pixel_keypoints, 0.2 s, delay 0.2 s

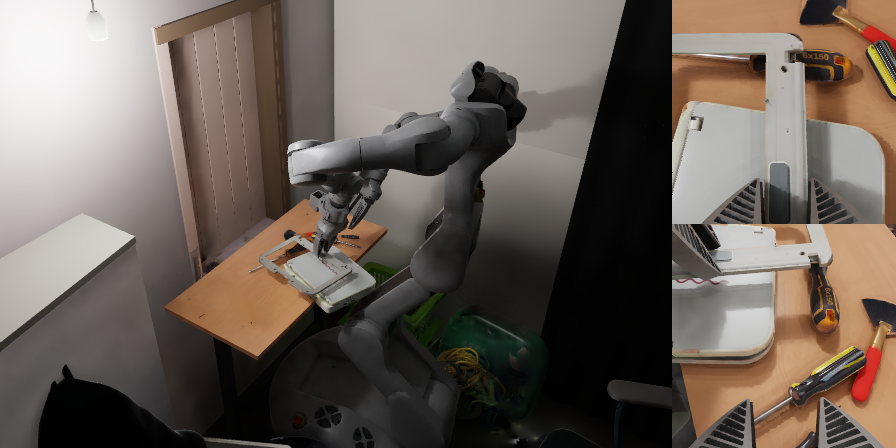R 39 -9 2167, -48 84 27, -58 -53 61, 45. L -46 87 2043, -22 64 73, 71 -41 57, 31. Camera 1308, 0 -83 -56

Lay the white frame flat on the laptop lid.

R528452500518505499505488501 L525506497519540492513543502
